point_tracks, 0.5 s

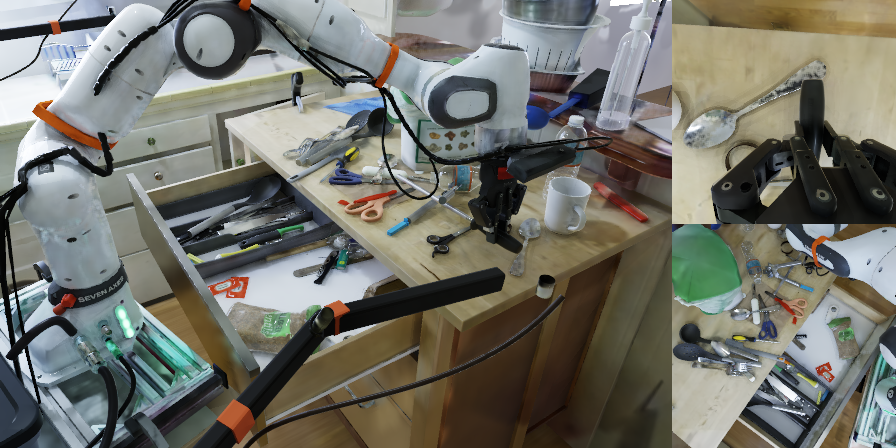R 306 20 993, 10 90 43, -82 31 -48, 25. Camera 594, 0 -84 -54
0: (499.0, 175.1, 0.942)
1: (504.6, 230.5, 1.004)
2: (488.6, 238.2, 0.982)

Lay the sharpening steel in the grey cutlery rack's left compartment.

0: (476.1, 158.4, 0.887)
1: (477.9, 220.1, 0.944)
2: (469.9, 223.6, 0.934)
